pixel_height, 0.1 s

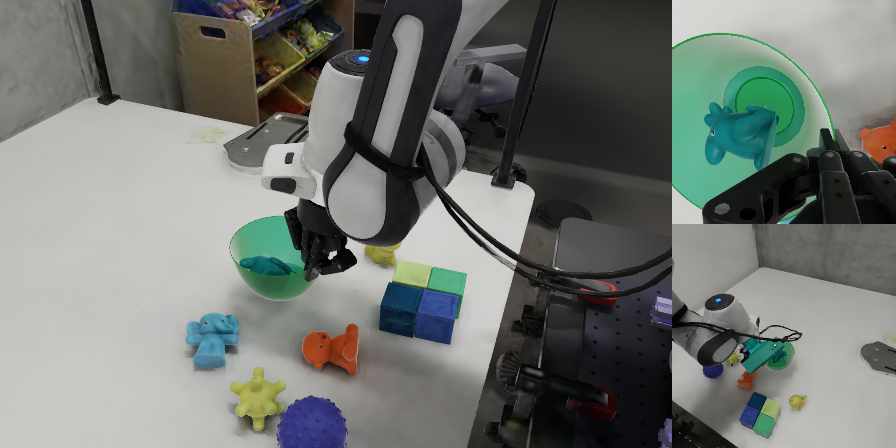R -36 538 618, -18 97 15, 66 23 -72, 3. Camera 640, 0 59 81, 100 0 0

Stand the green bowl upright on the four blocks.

R317269111499500497497
